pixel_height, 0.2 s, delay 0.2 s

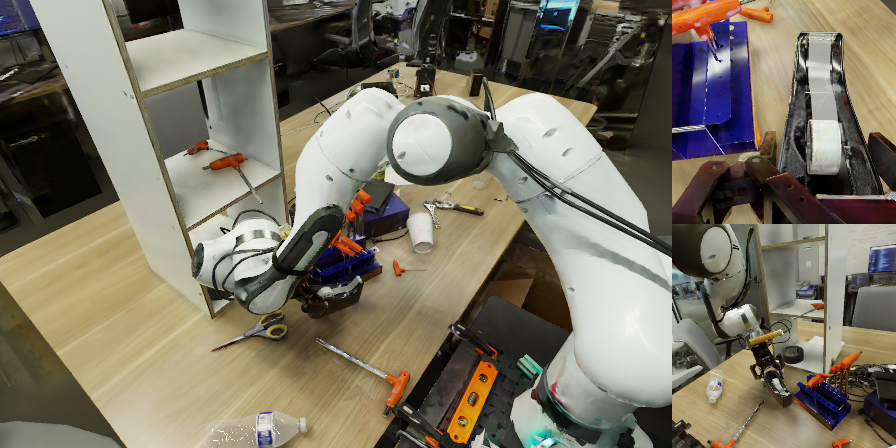R -29 742 614, 68 66 33, 44 0 -90, 64. Camera 855, 0 65 76, 100 0 0

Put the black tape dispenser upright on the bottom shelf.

R305279149509455491460
